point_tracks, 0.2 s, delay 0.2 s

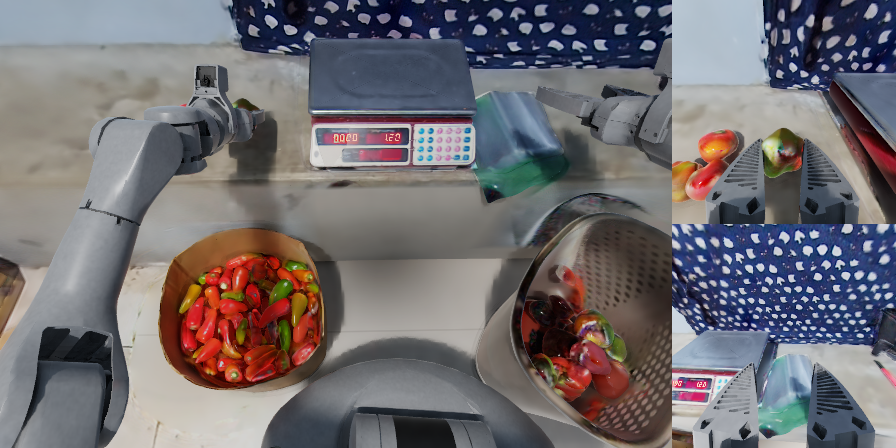R 388 -213 595, -6 -52 85, 100 -4 5, 101. L -201 -239 798, 3 -37 93, 100 2 -3, 71. Base. Camera 1117, 0 -46 -89
0: (630.5, 111.8, 0.492)
1: (539.1, 93.8, 0.592)
2: (611.2, 91.9, 0.598)
10: (226.2, 120.2, 0.686)
11: (264.1, 114.5, 0.796)
12: (222.6, 113.8, 0.799)
base: (0.000, 0.000, 0.000)

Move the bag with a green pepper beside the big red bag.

0: (630.6, 111.9, 0.492)
1: (538.7, 93.8, 0.592)
2: (611.8, 91.9, 0.598)
10: (223.6, 125.0, 0.698)
11: (259.4, 118.4, 0.809)
12: (221.6, 117.7, 0.810)
